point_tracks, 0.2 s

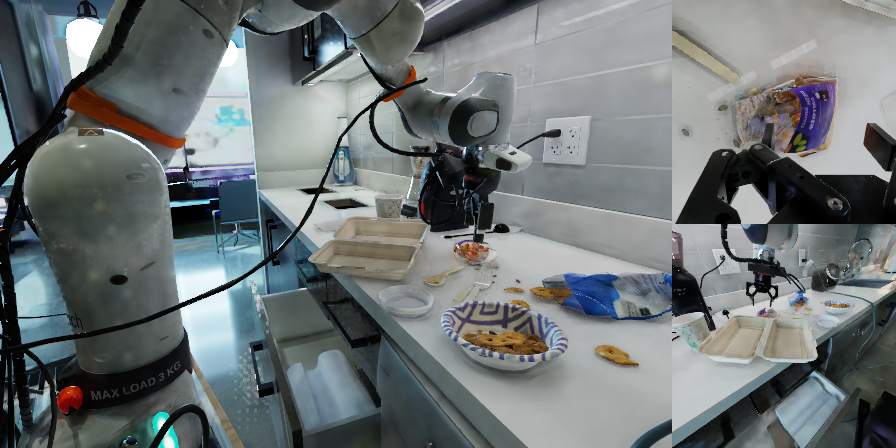R 324 20 826, 6 90 44, 10 -44 89, 76. Camera 290, -4 -97 -24
0: (479.9, 184.1, 0.774)
1: (478.9, 242.3, 0.784)
2: (468.7, 223.3, 0.869)

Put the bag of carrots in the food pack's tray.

0: (479.6, 195.2, 0.778)
1: (479.0, 252.9, 0.788)
2: (469.0, 232.6, 0.874)
